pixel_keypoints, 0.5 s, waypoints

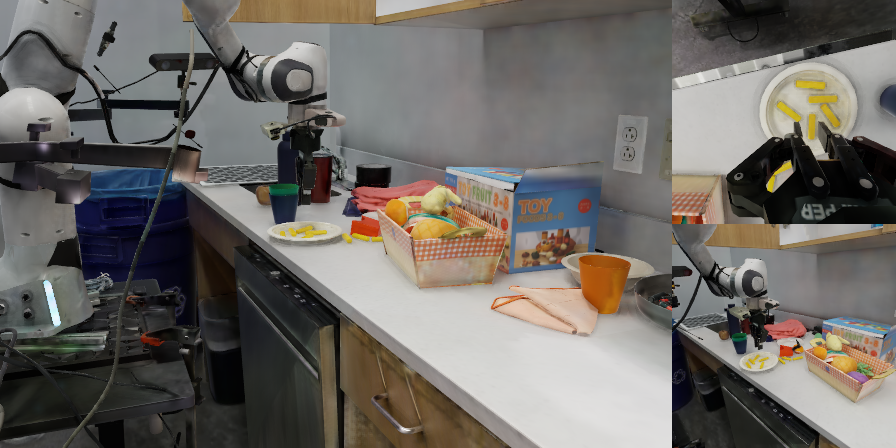R -74 -60 1443, -4 97 24, -22 -24 95, 27. Camera 372, 0 -97 -23

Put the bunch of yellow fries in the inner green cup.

R480419533483496534479491529
